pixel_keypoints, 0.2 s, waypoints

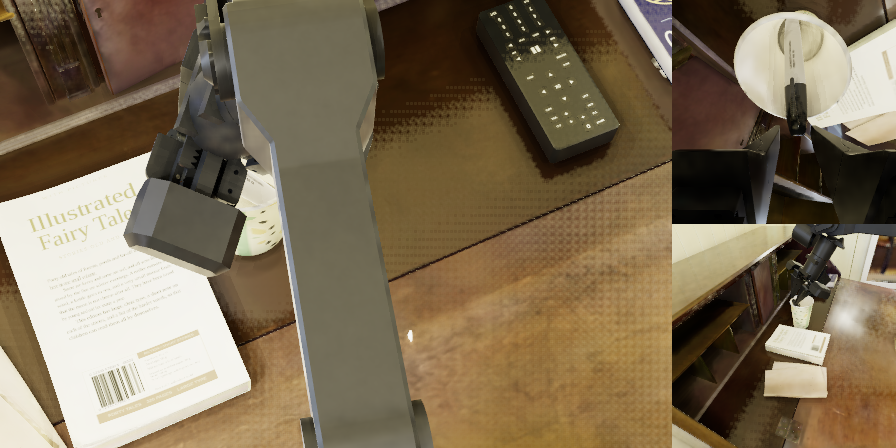R -99 -59 745, -44 10 89, -28 93 -24, 29. Camera 791, 0 -42 -91

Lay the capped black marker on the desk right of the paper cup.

R414314513357315511333426509
